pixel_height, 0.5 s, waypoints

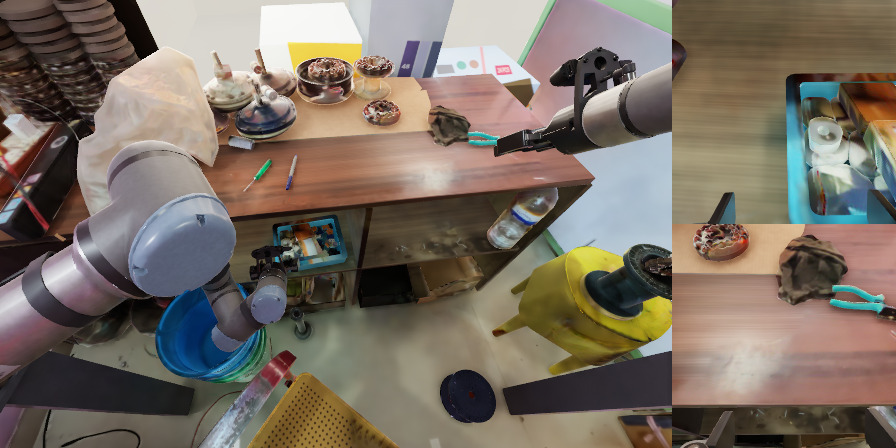R 362 354 447, -9 79 61, 99 0 14, 87. L -197 805 441, -16 66 74, 98 0 21, 88. Camera 895, 0 81 59, 100 0 0

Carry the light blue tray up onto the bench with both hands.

R417180466505501500500 L276260089
